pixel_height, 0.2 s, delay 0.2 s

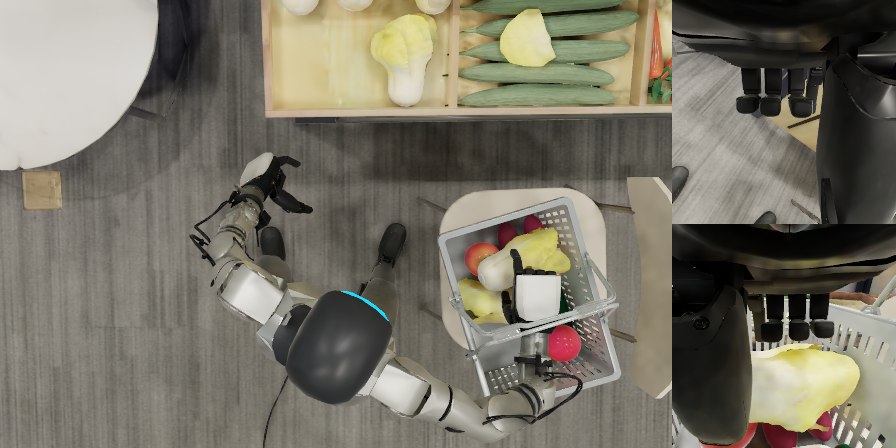R 327 1396 -204, -43 83 37, 7 -38 92, 89, tips -60 56 186, -64 159 191, -53 90 120, -71 98 115, -89 105 108. L -115 1577 -19, 79 61 -7, 26 -43 -86, 107, tips -27 -42 191, -29 -165 198, -30 -90 129, -51 -94 125, -70 -101 123. Camera 1731, -2 100 -7, 100 2 0

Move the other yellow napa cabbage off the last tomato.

R512275325496496493508t500501500i500500500 L300185154500500500500
